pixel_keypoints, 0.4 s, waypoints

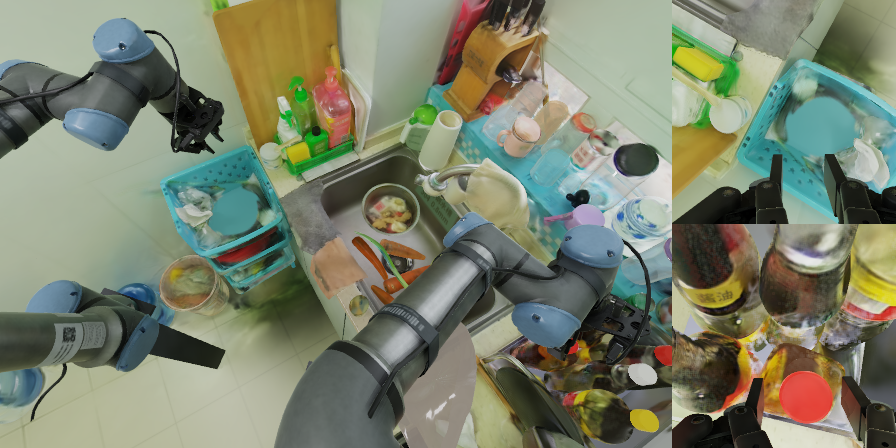R 478 249 704, 31 71 63, -74 59 -30, 54. L -292 -192 814, 13 29 95, -53 83 -18, 30. Camera 945, 0 -45 -89

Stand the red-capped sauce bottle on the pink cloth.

R736633503734672494724690512 L351335500371394499386366501
